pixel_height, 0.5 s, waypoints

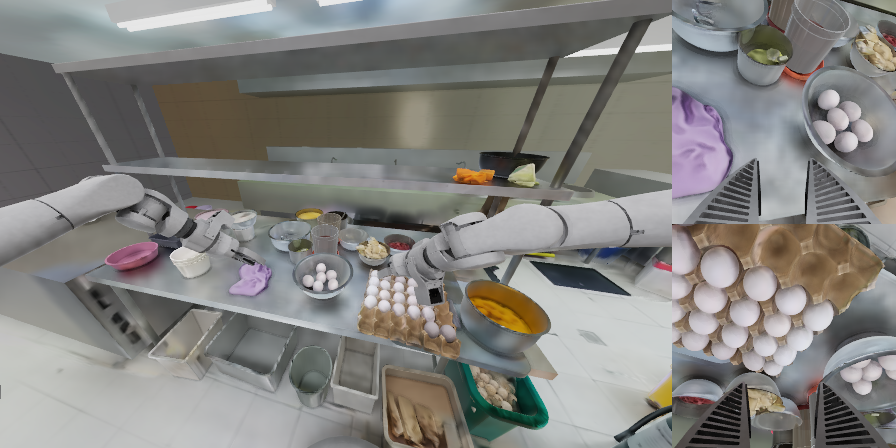R 176 427 473, -14 76 63, -98 0 -21, 66. L -290 432 543, 44 79 42, 89 -31 -33, 45. Base. Camera 631, 0 46 89, 100 0 0

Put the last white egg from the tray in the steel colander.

done
